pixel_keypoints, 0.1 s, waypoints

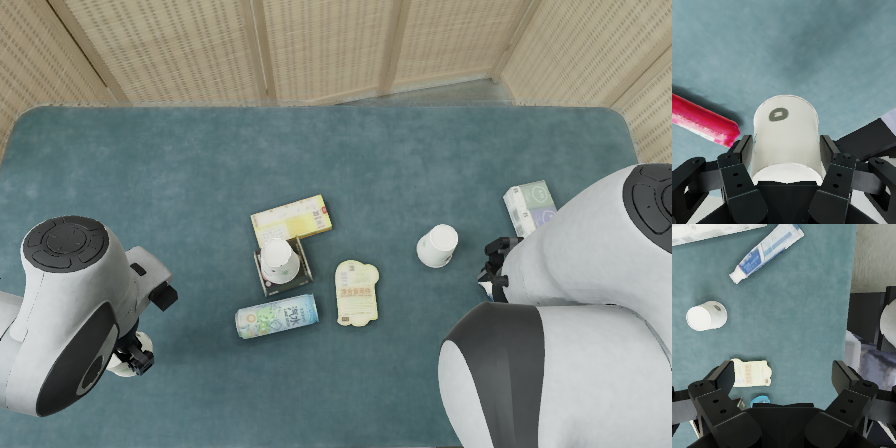R 193 112 557, -1 37 93, 2 93 -37, 85. L -326 189 683, -24 53 82, 77 61 -17, 60. Camera 870, 2 -35 -93

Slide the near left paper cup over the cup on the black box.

L276654482309722483276672487
